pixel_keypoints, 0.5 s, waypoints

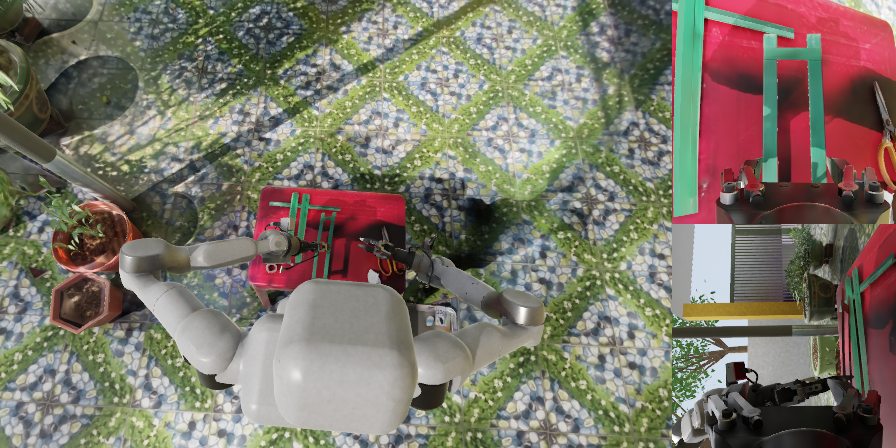R 90 66 1242, -94 -32 10, -1 31 95, 83. L -53 90 1337, 50 9 86, 87 -5 -50, 66. Camera 1378, 1 -31 -95

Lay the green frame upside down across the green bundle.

R554542501524518498522530506 L459532492493529468480532479
